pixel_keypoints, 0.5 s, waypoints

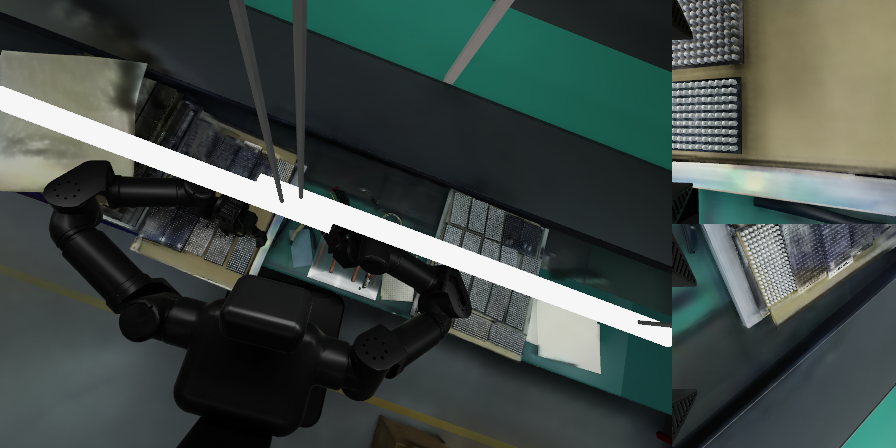R -34 -80 1012, -24 -58 78, 83 -54 -15, 76. L -313 54 1074, -21 44 87, 93 38 3, 100. Camera 1177, 11 -20 -97

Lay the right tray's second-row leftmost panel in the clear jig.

R498495500476476501503450499 L406499476426533479390511479
